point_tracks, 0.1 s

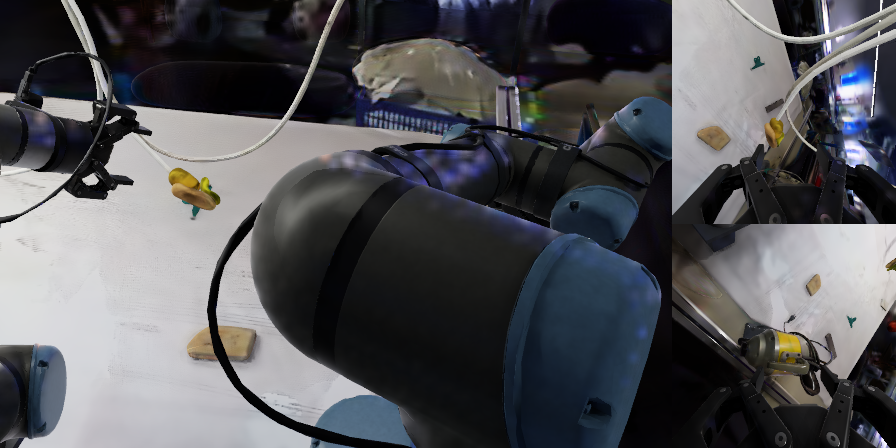R 254 35 911, -33 46 82, -57 -79 21, 84. L -310 -106 929, 44 0 90, 40 -89 -20, 79. Camera 941, 0 -79 -61
0: (551.1, 209.0, 0.812)
1: (523.4, 274.1, 0.900)
2: (480.4, 219.6, 0.922)
10: (73.0, 147.2, 0.821)
11: (148.4, 126.8, 0.919)
12: (126.9, 185.0, 0.939)

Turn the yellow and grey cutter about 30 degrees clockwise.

0: (546.0, 213.2, 0.819)
1: (519.2, 277.7, 0.907)
2: (476.4, 223.4, 0.929)
10: (73.2, 147.1, 0.821)
11: (148.6, 126.6, 0.919)
12: (127.0, 185.1, 0.939)
